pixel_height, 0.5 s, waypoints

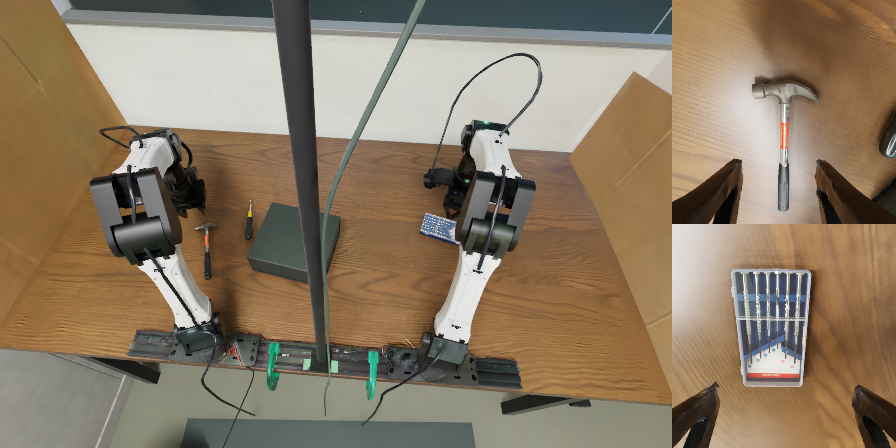R 331 733 567, 0 100 0, 33 0 94, 75. L -372 740 536, -1 100 4, 97 0 23, 39. Camera 847, 1 83 56, 100 -1 0

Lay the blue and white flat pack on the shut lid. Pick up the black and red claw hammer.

R448222051499500500515 L205234015494499499501
